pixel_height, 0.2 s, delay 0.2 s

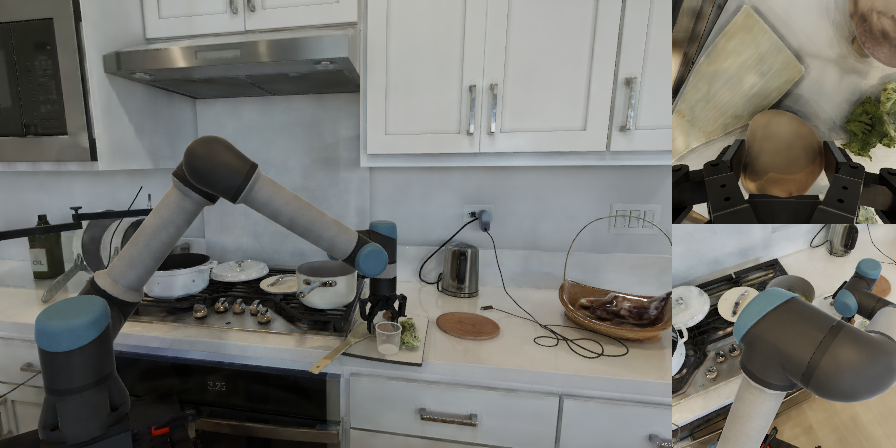R 128 469 990, 0 100 0, 97 0 25, 59. Camera 512, 0 17 99, 100 1 0

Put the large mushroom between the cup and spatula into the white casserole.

R382304109500500500500
